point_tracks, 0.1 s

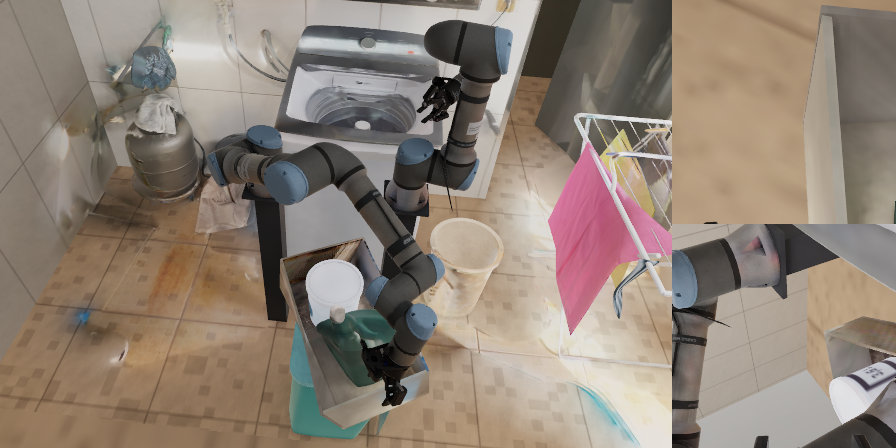R 307 -385 1826, -77 63 -13, 45 67 59, 44. L 112 452 1396, -30 74 60, -37 -67 64, 87. Camera 2103, 4 -69 -73
0: (447.4, 95.5, 1.842)
1: (419.2, 108.3, 1.807)
2: (425.4, 122.7, 1.845)
10: (393.5, 365.0, 1.324)
11: (369.3, 373.4, 1.431)
12: (385.9, 408.2, 1.362)

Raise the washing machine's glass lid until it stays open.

0: (471.4, 113.4, 1.863)
1: (438.4, 116.3, 1.848)
2: (440.1, 130.1, 1.894)
10: (393.4, 365.0, 1.324)
11: (369.3, 373.4, 1.431)
12: (385.9, 408.2, 1.362)
